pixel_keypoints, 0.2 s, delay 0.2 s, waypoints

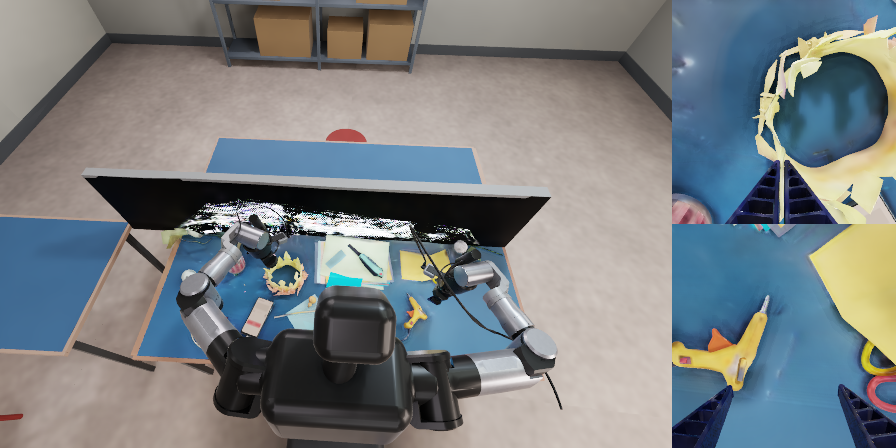R 390 269 1207, -26 37 89, 60 -66 45, 79. L -273 166 1297, 15 43 89, 62 66 -43, 5. Camera 1275, 1 -55 -83

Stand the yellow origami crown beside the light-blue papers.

R614592500590617498602584502 L427542498438559500437555496
